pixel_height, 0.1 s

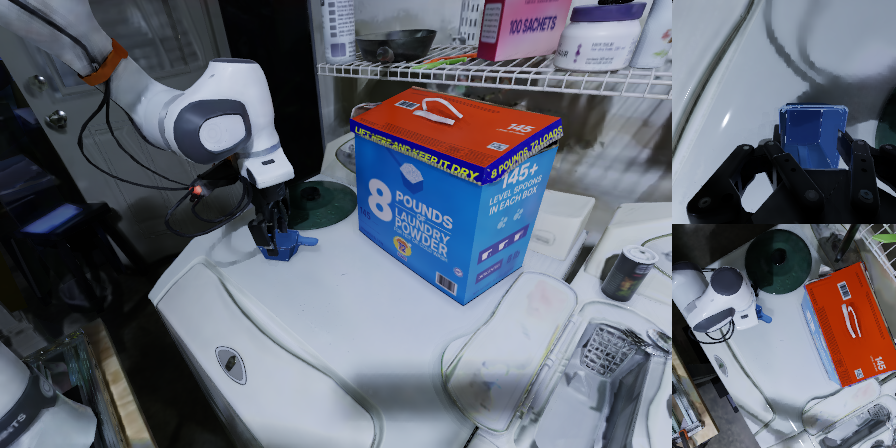R -153 405 544, 0 100 0, 23 -1 97, 59. Camera 436, -4 56 83, 100 8 0

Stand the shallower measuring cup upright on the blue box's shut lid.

R275227071500500500460
